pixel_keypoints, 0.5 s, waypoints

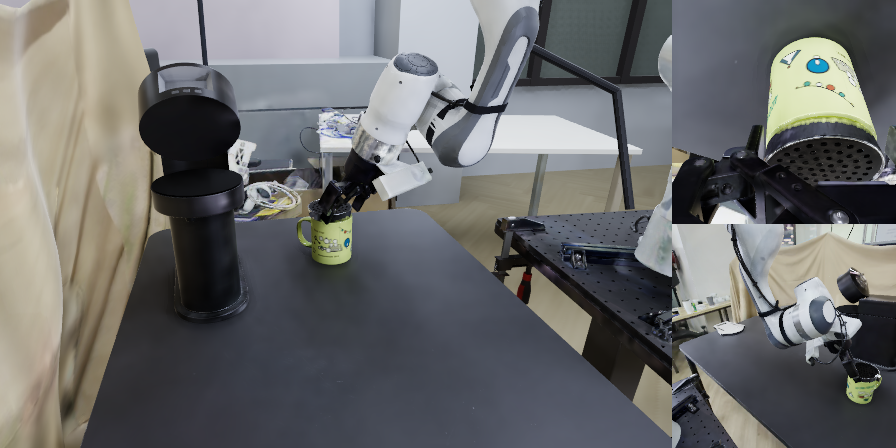R 8 -18 952, -35 68 64, -67 29 -68, 84. Camera 460, 0 -92 -39

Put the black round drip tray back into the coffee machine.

R524418504
